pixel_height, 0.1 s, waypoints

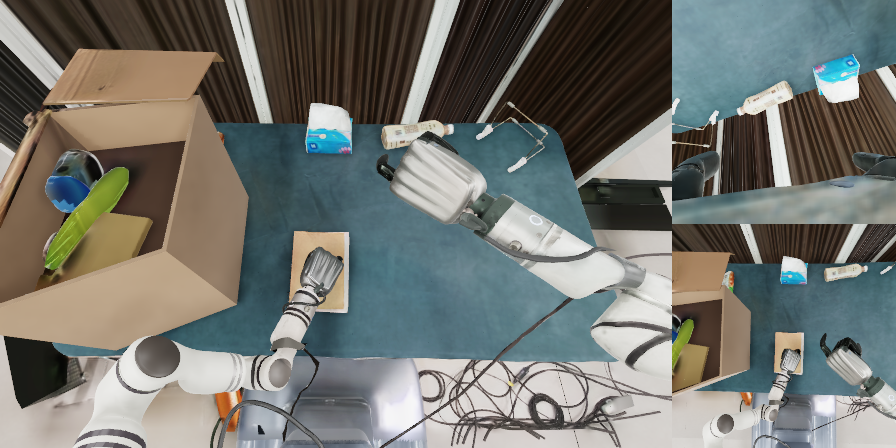R 129 423 293, 4 79 62, -95 -17 28, 95, tips -22 66 145, -27 150 146, -30 75 86, -44 80 72, -61 76 63. L -27 829 245, 15 98 12, 46 -18 87, 56, tips 9 83 136, 24 130 154, 27 75 91, 37 80 75, 56 79 69. Camera 854, 0 91 42, 100 0 0

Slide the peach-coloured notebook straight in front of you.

R420168432499499500506t500501500i500499500 L338277031503499504499i500499500
